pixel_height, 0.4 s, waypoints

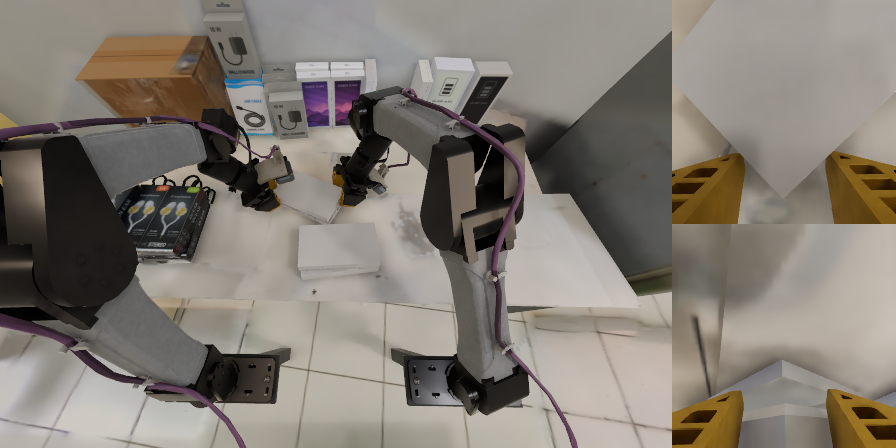R 5 491 319, -44 87 -24, 28 -12 -95, 45. L -165 484 320, 43 89 17, 30 3 -95, 44. Camera 525, -1 90 43, 100 2 0

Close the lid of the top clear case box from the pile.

R338203000495499501499 L280196031499501496499
